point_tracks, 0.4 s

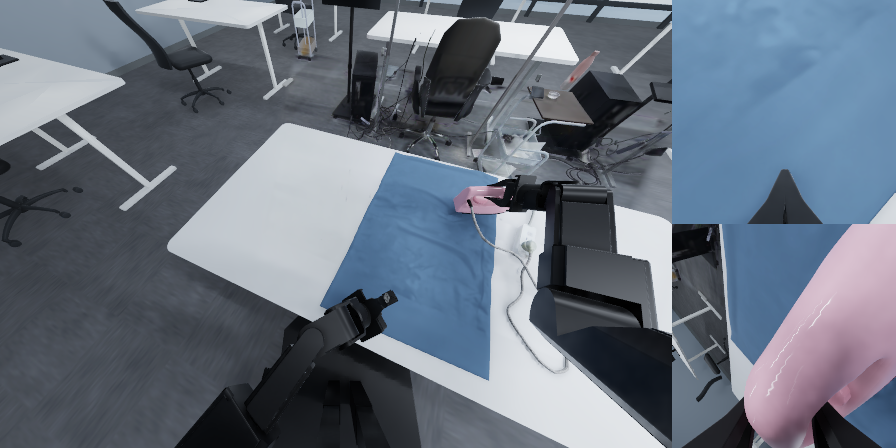R 496 -103 603, -27 -23 93, -5 97 23, 34. L 113 224 512, 62 11 78, 44 77 -46, 0. Base. Camera 590, -1 -51 -86
0: (538.0, 195.3, 0.491)
1: (492.5, 183.4, 0.597)
2: (488.5, 200.3, 0.609)
10: (353.3, 319.0, 0.419)
11: (379.4, 310.0, 0.507)
12: (375.4, 302.9, 0.517)
base: (0.000, 0.000, 0.000)

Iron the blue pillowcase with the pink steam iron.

0: (531.5, 196.6, 0.519)
1: (487.5, 189.6, 0.628)
2: (485.7, 195.6, 0.633)
10: (354.5, 320.6, 0.427)
11: (380.0, 311.5, 0.516)
12: (376.0, 304.5, 0.525)
